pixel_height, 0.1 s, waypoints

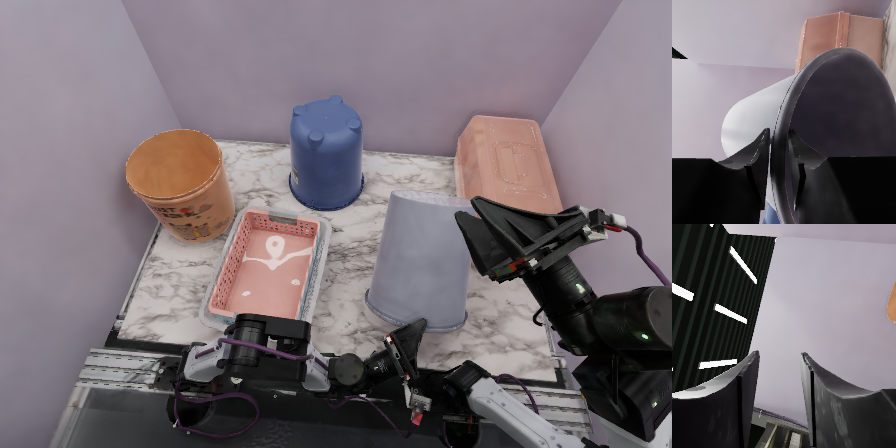R 178 355 248, -49 -28 82, -14 96 25, 37. L 200 765 232, 90 -22 38, 18 97 15, 19. Camera 939, 2 84 54, 100 -2 0

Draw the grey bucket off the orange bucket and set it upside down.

R477212584500500500499 L409331108488490521515
